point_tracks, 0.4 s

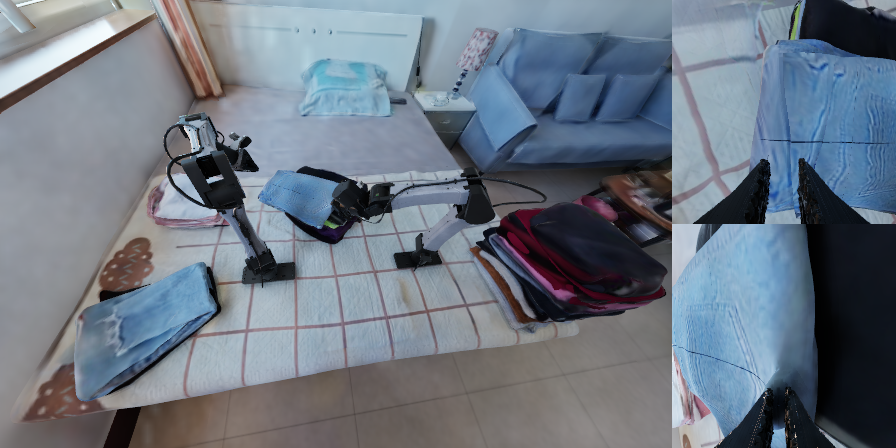R -5 -78 750, -48 -16 86, 62 64 46, 9. L -332 -225 767, 50 18 85, 86 3 -51, 19. Camera 758, 6 -55 -83
0: (351.4, 206.8, 0.646)
1: (332.6, 202.0, 0.743)
2: (337.1, 207.0, 0.757)
10: (225.2, 154.4, 0.665)
11: (257.6, 168.3, 0.757)
12: (251.5, 169.3, 0.777)

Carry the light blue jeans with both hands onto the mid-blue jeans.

0: (351.6, 206.4, 0.644)
1: (333.1, 202.1, 0.743)
2: (336.7, 206.1, 0.753)
10: (222.6, 161.1, 0.704)
11: (256.0, 170.1, 0.784)
12: (251.3, 172.2, 0.809)
